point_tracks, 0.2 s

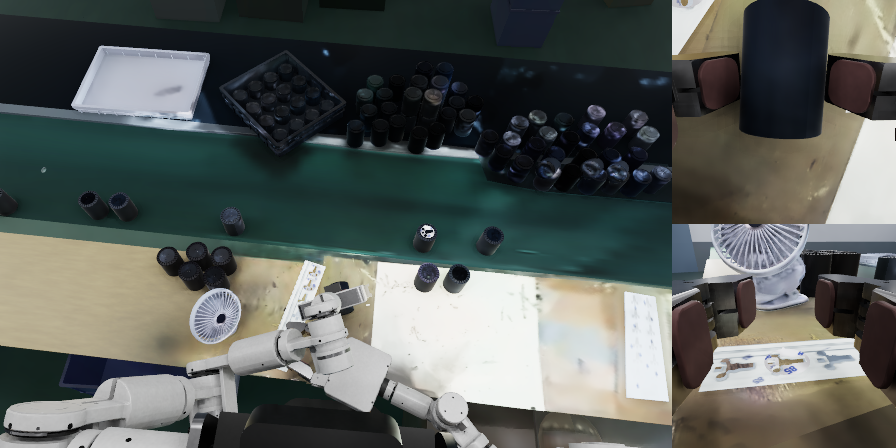R -139 305 1218, -90 -37 25, 44 -76 47, 58. L 17 213 1316, 9 12 99, 96 -27 -6, 37. Camera 1278, 1 -48 -88
0: (323.9, 358.4, 1.188)
1: (276.5, 351.6, 1.200)
2: (291.0, 325.9, 1.237)
10: (338.1, 300.1, 1.197)
11: (351.4, 295.6, 1.314)
12: (332.2, 300.8, 1.318)

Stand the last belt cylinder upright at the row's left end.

0: (323.9, 358.5, 1.188)
1: (277.0, 350.7, 1.201)
2: (290.5, 326.8, 1.235)
10: (338.1, 300.1, 1.197)
11: (356.3, 294.2, 1.314)
12: (327.3, 302.1, 1.319)
